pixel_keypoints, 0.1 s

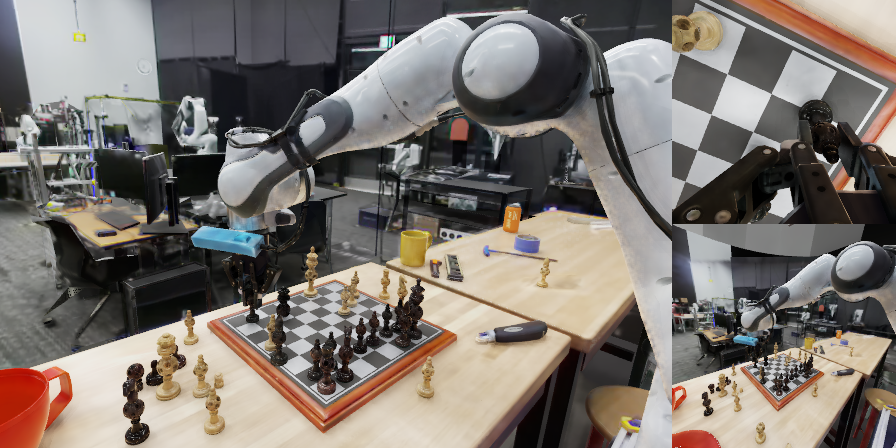R -176 162 770, -3 97 24, -92 -12 37, 21. Camera 419, 4 -97 -25

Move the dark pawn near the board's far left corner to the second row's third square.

R418529496422612500414609490
